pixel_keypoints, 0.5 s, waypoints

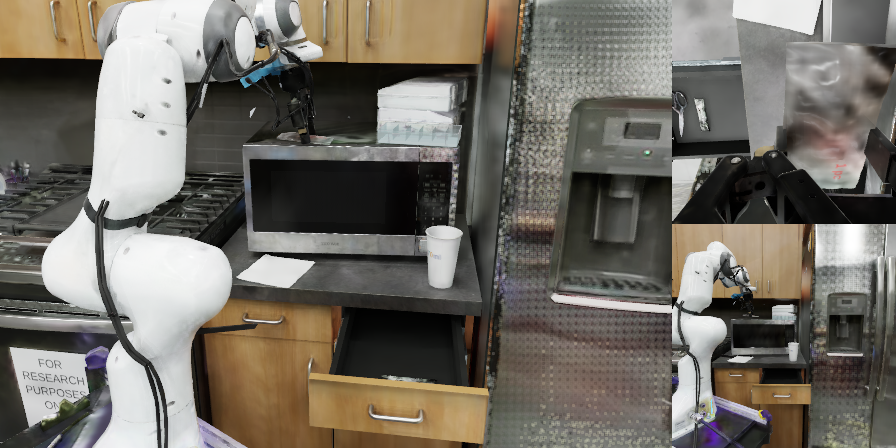R -64 -205 1304, 20 91 36, 17 -40 90, 60. Camera 608, 0 -94 -35

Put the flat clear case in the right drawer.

R512401432518481459520469431
